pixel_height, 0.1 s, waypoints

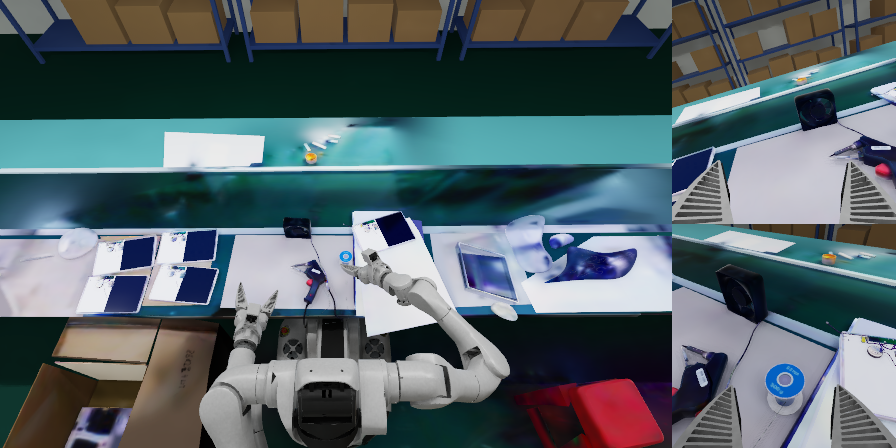R 61 1256 691, -44 62 65, 83 1 55, 95. L -283 1174 529, -1 35 94, 96 27 -9, 119. Camera 1360, -1 82 57, 100 1 0

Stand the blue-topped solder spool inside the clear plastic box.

R354259105500500500501 L259289186500500500499
